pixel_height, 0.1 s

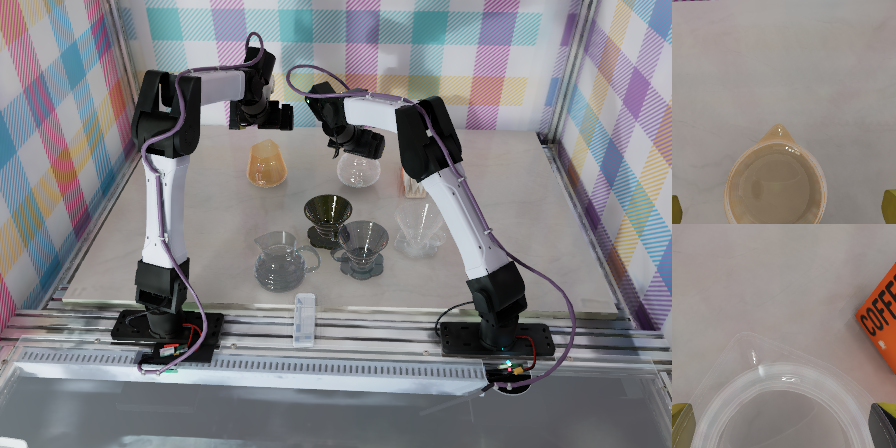R 60 739 1203, 34 68 65, 89 -1 -45, 74. L -174 683 1212, 4 75 66, 100 -1 -5, 92. Camera 843, 0 63 77, 100 0 0

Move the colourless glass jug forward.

R361142108502500501471 L264125160500500500501
